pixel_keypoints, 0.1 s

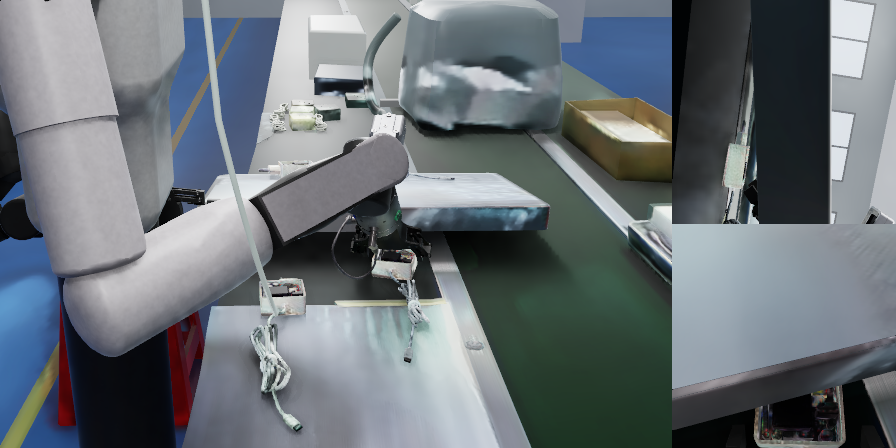R 79 39 1168, 17 38 91, 97 8 -22, 69. L -180 -8 1194, 100 0 3, 0 -98 -19, 38. Camera 506, 0 -93 -36

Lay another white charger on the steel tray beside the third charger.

R547502520525544518589553518 L293492500375481503376502497
